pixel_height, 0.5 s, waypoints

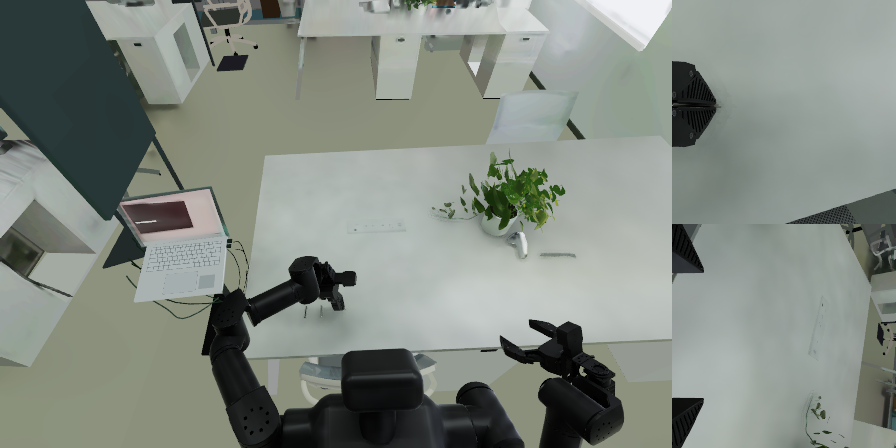R 501 962 385, -34 59 73, 91 0 42, 108. L -13 1183 568, 27 96 -4, -15 0 -99, 3. Camera 1234, -2 77 64, 100 3 0

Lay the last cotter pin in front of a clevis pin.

R511328272500500500501 L320307050496426498497
